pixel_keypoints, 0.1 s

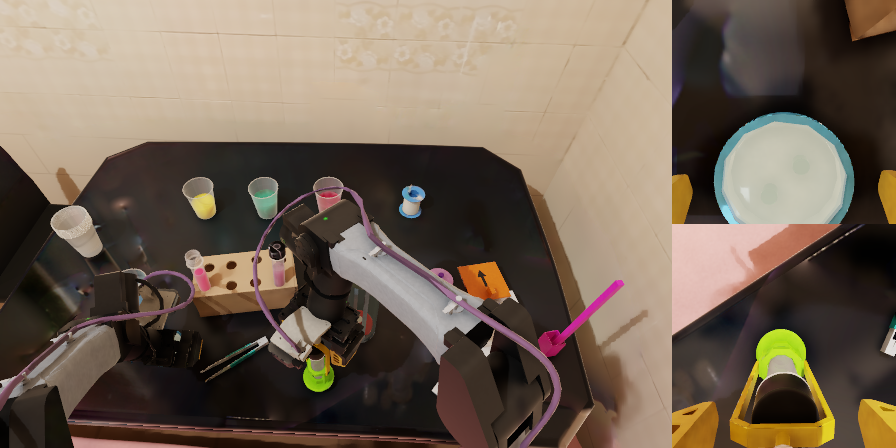R -32 192 679, -19 80 57, -83 -44 34, 68. L -321 229 801, 2 32 95, 100 7 -4, 93. Camera 788, 0 -64 -77

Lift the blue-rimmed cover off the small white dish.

R493605516502707511460665512 L303674513361685509303678510
